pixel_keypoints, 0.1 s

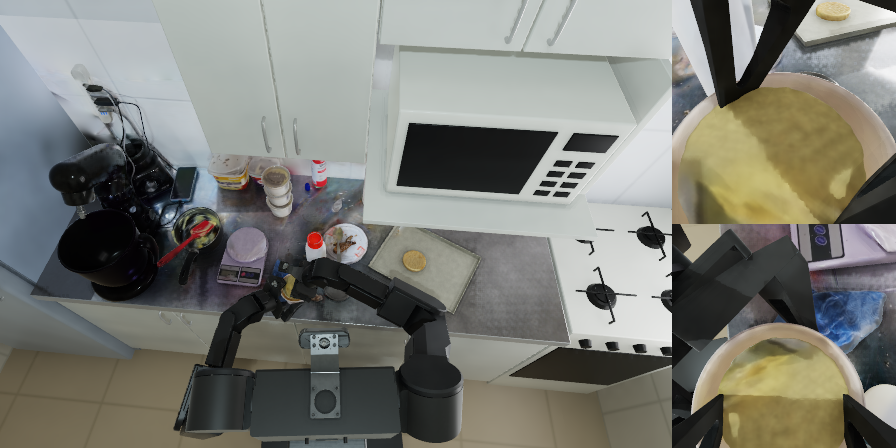R -125 196 1240, -52 36 77, 21 -82 53, 70. L -136 222 1268, 72 -18 67, 58 69 -44, 93. Camera 1274, 0 -54 -84

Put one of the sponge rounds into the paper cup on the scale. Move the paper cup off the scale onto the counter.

R479578499456614497464571501 L427619500467620502450584498
